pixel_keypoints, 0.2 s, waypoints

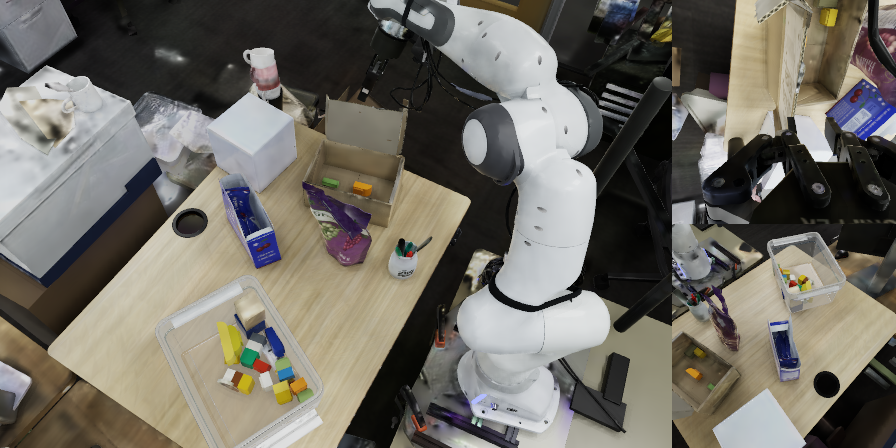R 71 -317 1268, -35 70 63, -24 58 -78, 36. Camera 1163, 0 -55 -83

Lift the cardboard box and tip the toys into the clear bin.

R549267457531322465527338472
